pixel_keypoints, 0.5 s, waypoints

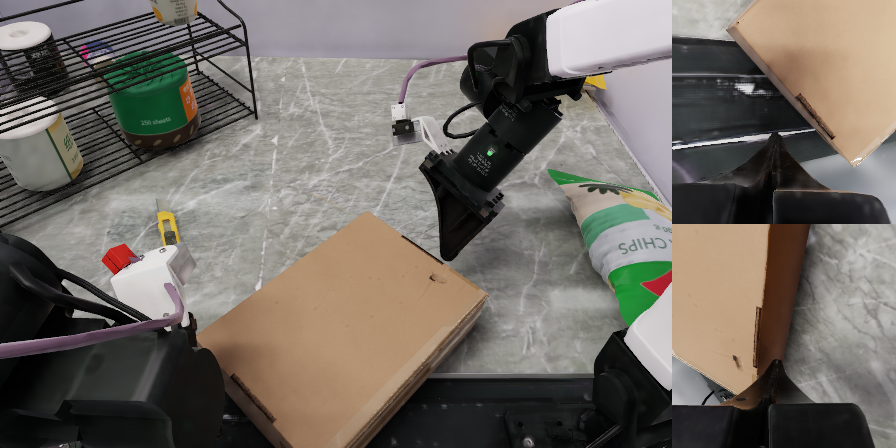R 130 27 568, -55 68 48, 47 -22 86, 0. L -112 175 422, 25 25 93, 94 -29 -17, 0. Camera 495, 3 -68 -73

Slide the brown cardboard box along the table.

R655456514580556523585549522 L338801591424769564406776565
